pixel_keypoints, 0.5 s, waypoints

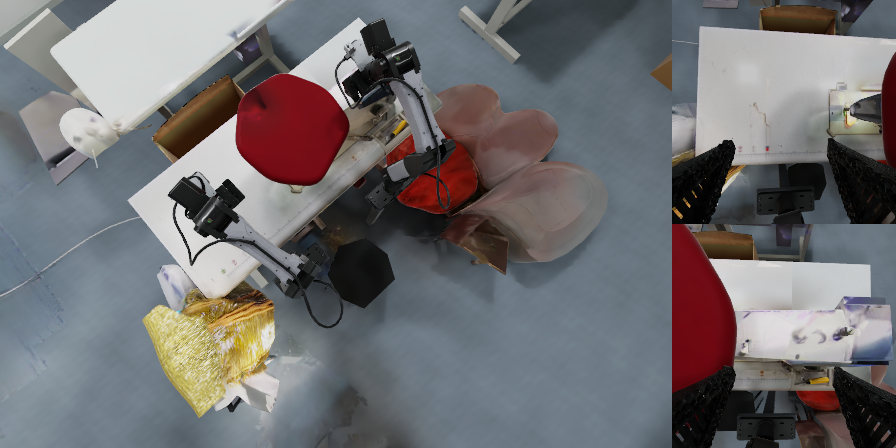R 69 -425 945, -31 -20 93, 75 -66 11, 94. L -333 -63 893, -28 -22 93, 74 -67 6, 94. Camera 1175, 1 -17 -99

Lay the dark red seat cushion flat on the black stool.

L394488513399424449380470505
